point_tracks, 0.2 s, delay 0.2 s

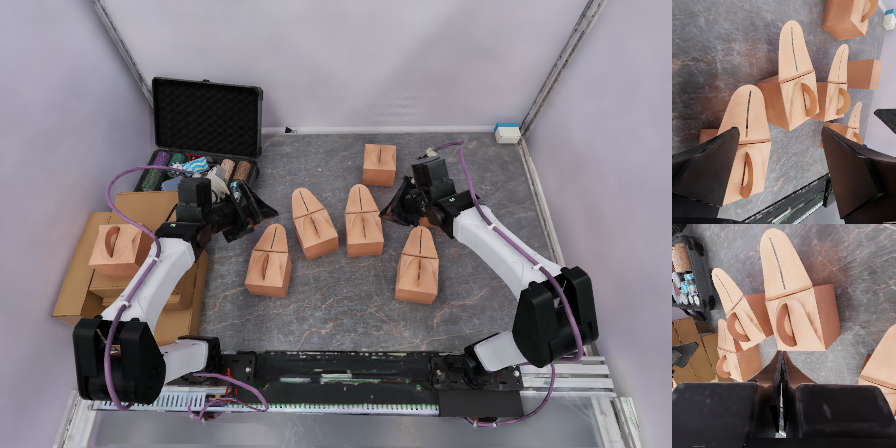R 117 -27 914, -39 -12 91, 80 44 40, 0. L -182 -11 914, 46 -26 85, 74 -42 -53, 84. Camera 952, -2 -50 -87
0: (413.5, 217.7, 0.804)
1: (381.5, 210.7, 0.910)
2: (387.8, 214.5, 0.918)
10: (225.1, 233.3, 0.812)
11: (274.7, 210.1, 0.887)
12: (247.1, 228.3, 0.942)

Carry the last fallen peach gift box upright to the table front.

0: (438.4, 200.9, 0.817)
1: (407.8, 204.5, 0.929)
2: (412.9, 210.5, 0.932)
10: (225.0, 233.3, 0.812)
11: (274.7, 210.0, 0.887)
12: (247.0, 228.3, 0.942)
